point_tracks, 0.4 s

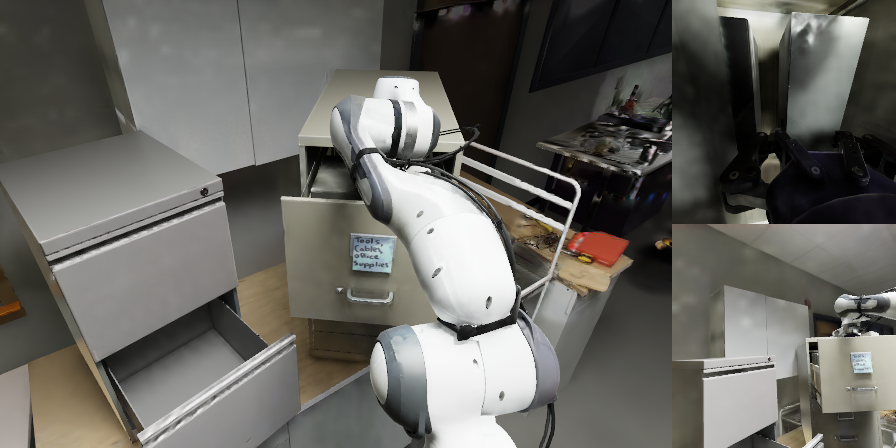R 79 49 893, -10 91 41, -11 40 -91, 58. Camera 1116, 0 -84 -54
0: (380.9, 194.6, 0.844)
1: (373.3, 239.1, 0.928)
2: (372.2, 255.1, 0.857)

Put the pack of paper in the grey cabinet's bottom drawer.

0: (386.7, 161.2, 0.799)
1: (376.2, 210.4, 0.877)
2: (375.4, 219.2, 0.844)
